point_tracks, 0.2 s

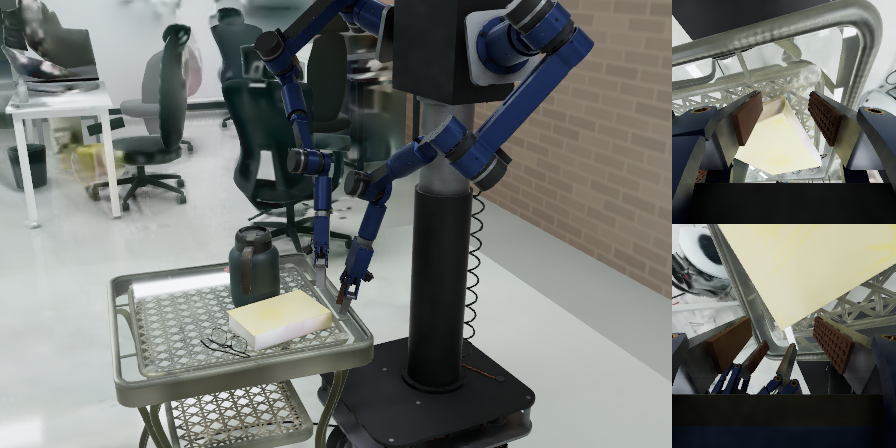R -39 163 1837, -2 99 -12, 2 12 99, 62. L 15 212 1821, -31 91 29, 12 34 -93, 47. Base. Camera 887, 0 -94 -34
0: (321.8, 240.5, 1.851)
1: (320.4, 285.5, 1.796)
2: (321.6, 286.4, 1.878)
10: (356.6, 264.3, 1.786)
11: (343.5, 311.1, 1.789)
12: (340.3, 299.5, 1.852)
base: (0.000, 0.000, 0.000)

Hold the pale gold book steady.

0: (321.9, 240.5, 1.851)
1: (320.4, 285.5, 1.797)
2: (321.7, 286.4, 1.878)
10: (352.4, 271.2, 1.791)
11: (339.2, 317.0, 1.799)
12: (336.5, 306.8, 1.853)
